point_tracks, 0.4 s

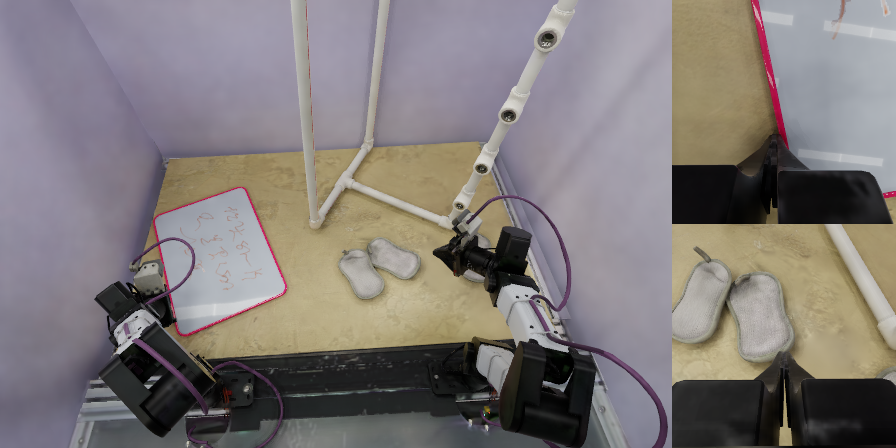R 256 68 907, -65 -35 68, 72 -58 39, 0. L -434 228 935, -13 -8 99, 97 -20 11, 0. Camera 915, -2 -56 -83
0: (481.5, 271.9, 0.826)
1: (435.1, 253.5, 0.903)
2: (439.9, 248.7, 0.911)
10: (151.7, 328.8, 0.817)
11: (172.9, 310.9, 0.936)
12: (165.0, 312.7, 0.934)

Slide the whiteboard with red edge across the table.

0: (481.1, 272.4, 0.826)
1: (434.8, 254.1, 0.903)
2: (439.6, 249.3, 0.911)
10: (184.1, 330.1, 0.823)
11: (200.3, 316.0, 0.943)
12: (192.9, 319.0, 0.940)
